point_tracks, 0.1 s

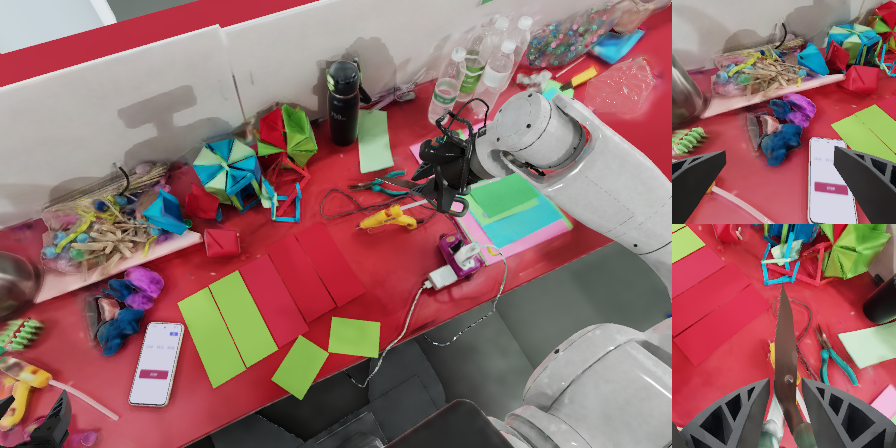R 156 -73 744, -47 18 86, 20 -93 31, 23. L -464 274 612, -7 -46 88, 100 -8 4, 90. Camera 892, 0 -44 -90
0: (467.6, 165.6, 0.640)
1: (417.4, 195.7, 0.737)
2: (420.5, 175.1, 0.750)
10: (-21.4, 482.3, 0.506)
11: (71.6, 398.2, 0.614)
12: (-1.4, 404.7, 0.610)

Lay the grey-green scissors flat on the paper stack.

0: (473.1, 149.2, 0.670)
1: (422.4, 168.0, 0.770)
2: (425.7, 159.5, 0.776)
